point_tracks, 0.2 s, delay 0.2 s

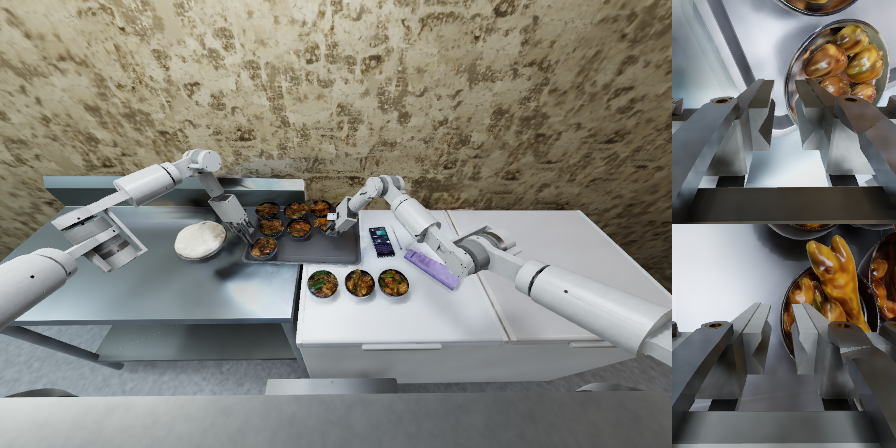R -25 24 952, -39 38 84, 3 -90 43, 16. L -343 59 908, 24 73 65, 91 6 -40, 15. Base. Camera 783, 1 -68 -73
0: (341.9, 218.2, 0.851)
1: (329.7, 233.8, 0.944)
2: (330.1, 225.9, 0.959)
10: (233.8, 216.4, 0.830)
11: (253.1, 239.4, 0.900)
12: (246.3, 238.6, 0.915)
base: (0.000, 0.000, 0.000)

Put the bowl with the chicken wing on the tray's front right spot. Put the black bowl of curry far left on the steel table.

0: (341.8, 219.7, 0.861)
1: (329.9, 233.2, 0.958)
2: (330.1, 228.8, 0.966)
10: (235.6, 219.0, 0.838)
11: (253.2, 241.3, 0.912)
12: (249.4, 240.9, 0.920)
